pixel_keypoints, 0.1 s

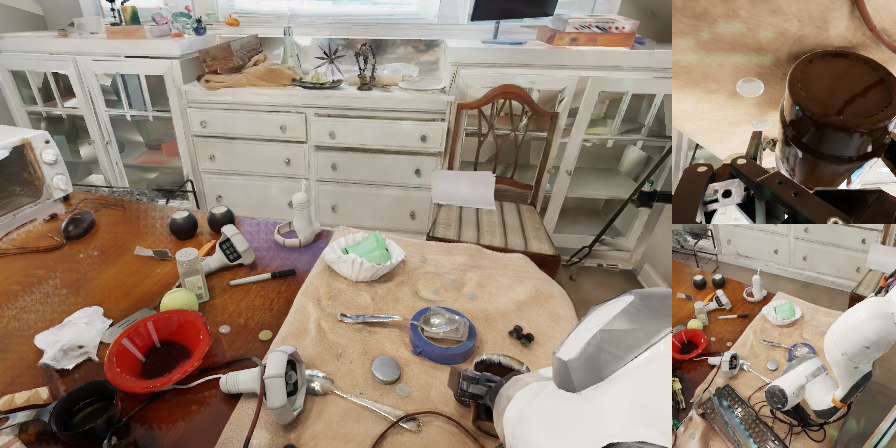R 226 220 527, 20 21 96, -95 -22 24, 84. Camera 511, 0 -86 -52

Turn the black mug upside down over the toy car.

R684775521701759519622724516
